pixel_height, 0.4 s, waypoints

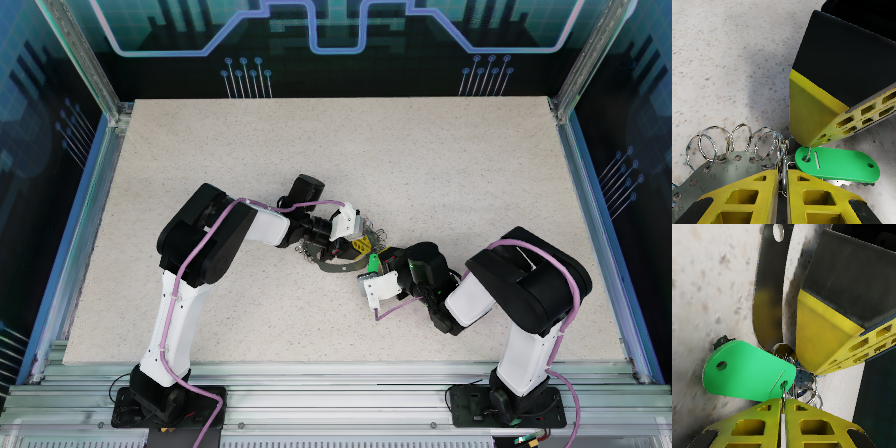R 94 935 464, -48 53 70, -26 -85 46, 3. L 57 935 485, 89 43 -12, -13 -1 -99, 6. Camera 953, -1 86 50, 100 1 0

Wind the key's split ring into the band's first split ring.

R385257018501502499497 L367248019503500514501
